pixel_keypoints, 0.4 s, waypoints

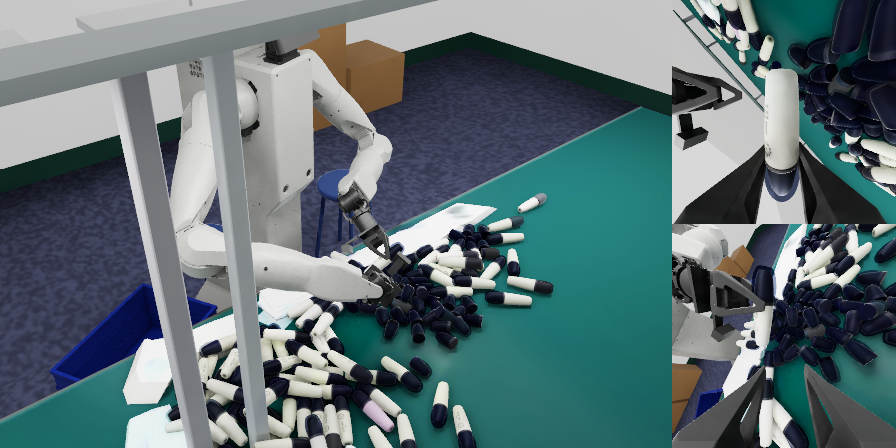R 125 166 1726, 13 3 99, 74 66 -12, 46. L 150 97 1834, 50 80 -33, 29 20 94, 35. Camera 1304, 0 -83 -56

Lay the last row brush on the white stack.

R541595487534577489555604488 L533486515548541521544541528
